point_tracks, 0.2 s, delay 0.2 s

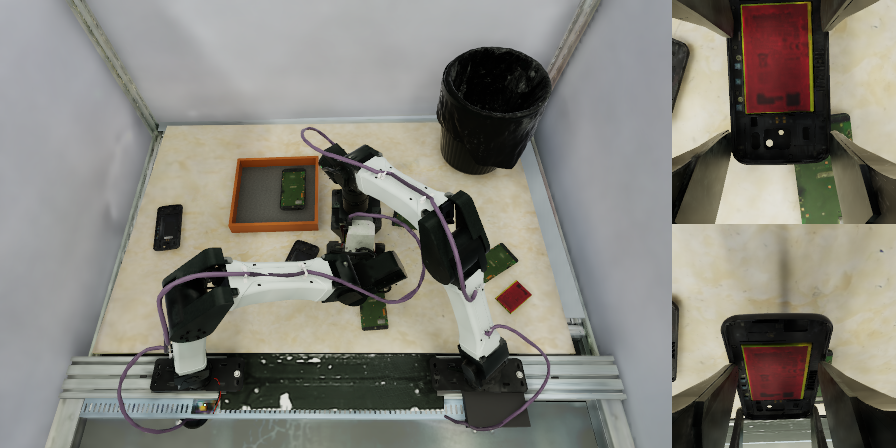R 48 25 995, 5 42 91, 100 -1 -5, 60. L 45 102 955, 6 -30 95, 100 4 -5, 70. Camera 966, -4 -49 -87
0: (355.3, 212.3, 0.886)
1: (339.4, 234.5, 0.997)
2: (372.3, 234.3, 0.992)
10: (354.3, 291.5, 0.840)
11: (374.7, 268.8, 0.952)
12: (336.0, 266.9, 0.957)

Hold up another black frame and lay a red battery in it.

0: (357.4, 208.2, 0.880)
1: (341.0, 230.8, 0.992)
2: (374.5, 230.3, 0.987)
10: (354.3, 291.5, 0.840)
11: (372.1, 268.7, 0.953)
12: (338.6, 267.0, 0.957)
